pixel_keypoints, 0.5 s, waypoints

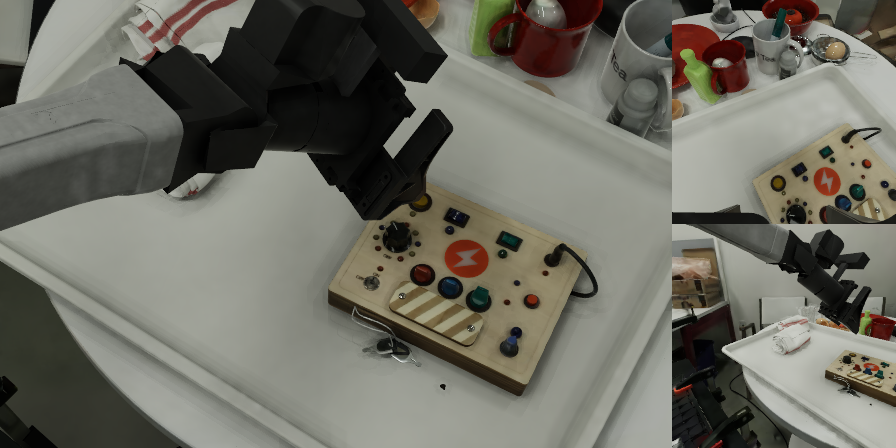R 44 -52 815, 69 -2 73, 50 74 -45, 74. Camera 817, 0 -52 -86

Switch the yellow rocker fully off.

R437394478515343481573464480
